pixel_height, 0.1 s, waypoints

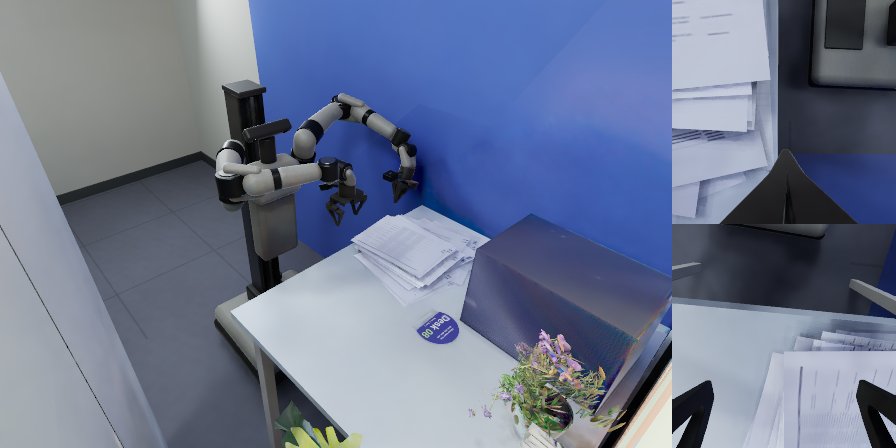R 36 800 1210, 0 100 -1, 68 1 73, 89. L 229 850 1403, -30 91 -28, -67 1 74, 0. Base. Camera 933, 0 56 83, 100 0 0

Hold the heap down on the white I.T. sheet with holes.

R347217133499501500499 L396200083499500499500 B510502500
